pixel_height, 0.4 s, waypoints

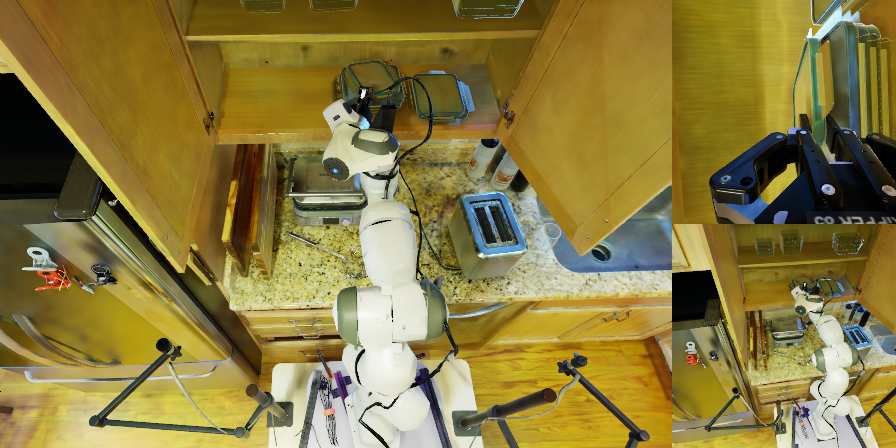R 94 827 920, 28 18 94, -5 98 -17, 13. Camera 1414, 0 86 51, 100 0 0

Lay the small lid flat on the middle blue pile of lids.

R369095582500500500487
